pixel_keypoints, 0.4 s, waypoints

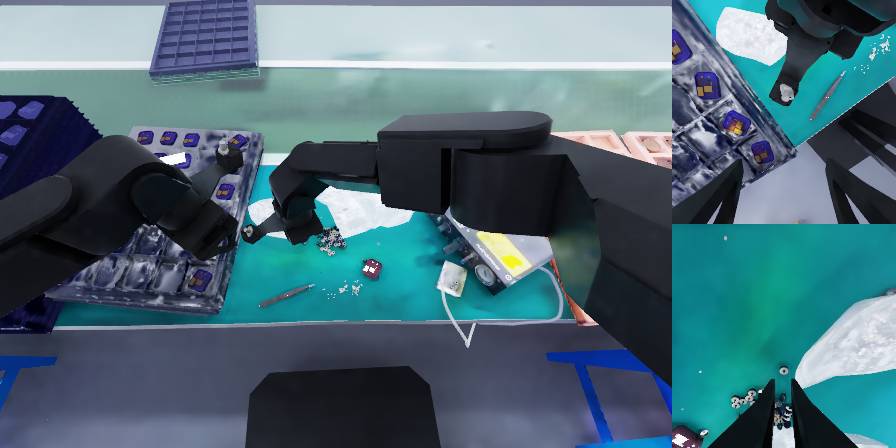R -73 27 639, 0 50 87, -46 -77 44, 12. L -186 15 454, 10 37 92, 79 53 -30, 63. Base. Camera 603, 1 -50 -87

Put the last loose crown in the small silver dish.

R458473502469530499462508504 L330461500397535503362494499 B500500500
